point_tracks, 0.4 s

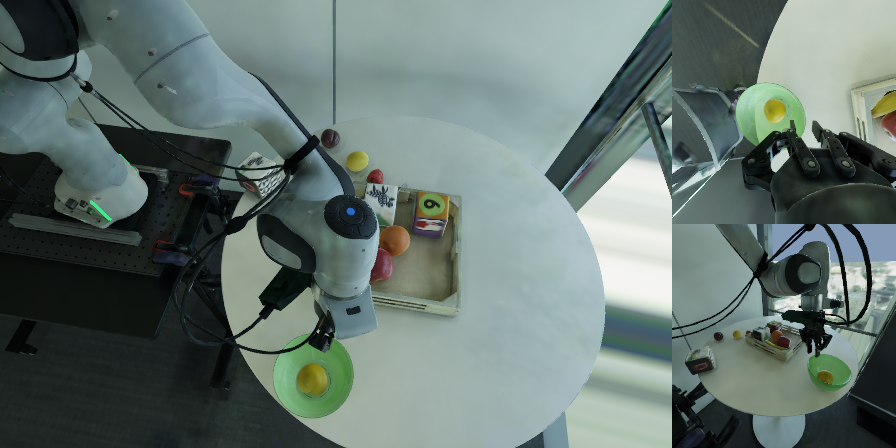R -11 214 764, -10 65 75, 47 -64 61, 36. Camera 874, 1 -52 -86
0: (336.2, 304.6, 0.674)
1: (323.0, 347.9, 0.747)
2: (337.0, 324.2, 0.781)

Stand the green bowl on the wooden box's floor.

0: (339.3, 312.3, 0.697)
1: (326.1, 353.5, 0.771)
2: (339.8, 330.2, 0.805)
